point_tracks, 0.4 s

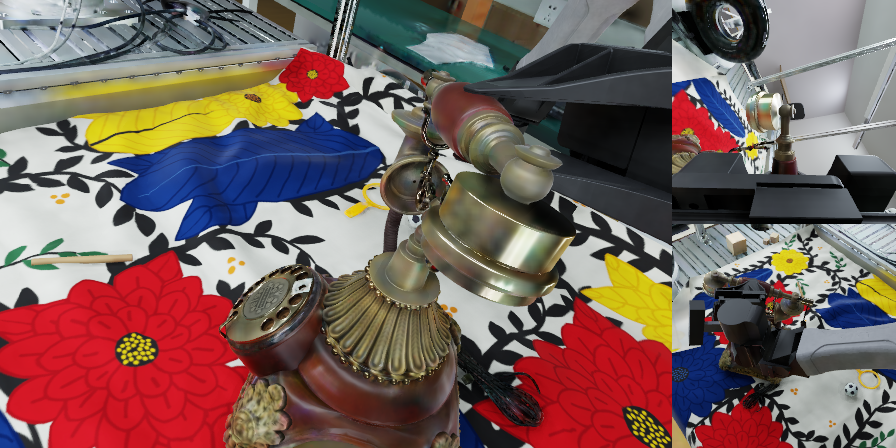R 81 -55 261, -92 13 -36, 5 -90 -44, 32. Camera 369, 22 -77 -60
0: (631.1, 115.6, 0.305)
1: (473.4, 169.3, 0.273)
2: (490.2, 77.8, 0.250)

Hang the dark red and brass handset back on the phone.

0: (622.1, 124.3, 0.308)
1: (467.8, 162.6, 0.273)
2: (473.4, 129.3, 0.263)
